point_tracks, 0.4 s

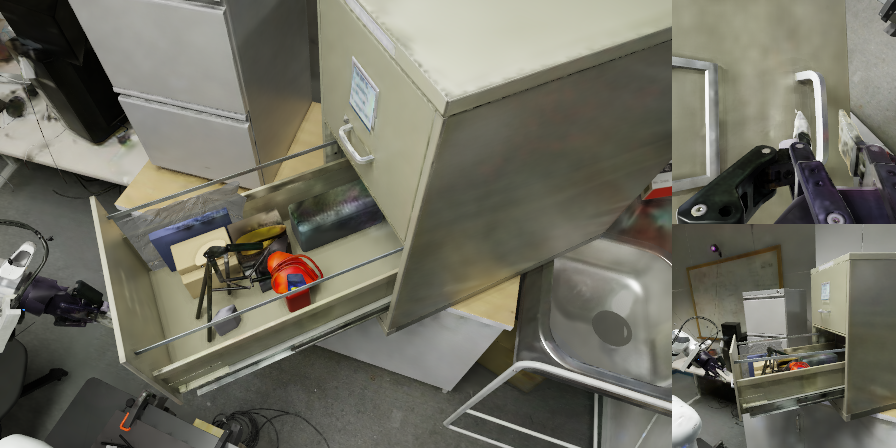R -444 199 906, 78 39 48, -61 61 50, 32. Camera 1107, -1 -56 -83
0: (57.2, 302.8, 0.848)
1: (125.3, 314.1, 0.893)
2: (116.0, 326.8, 0.919)

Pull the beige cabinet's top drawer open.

0: (7.3, 270.1, 0.743)
1: (85.8, 289.7, 0.793)
2: (77.3, 295.8, 0.827)
